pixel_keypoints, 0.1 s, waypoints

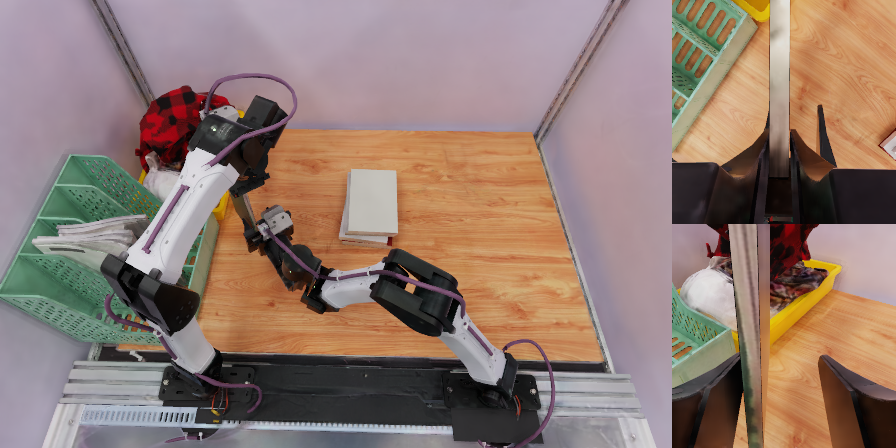R -181 -16 926, -53 -79 29, 84 -46 29, 55. L -194 -78 826, -38 -3 92, 84 -44 33, 11. Camera 939, -1 -53 -85

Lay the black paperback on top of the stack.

R445555501404503504436478504 L417435496411434495403441499
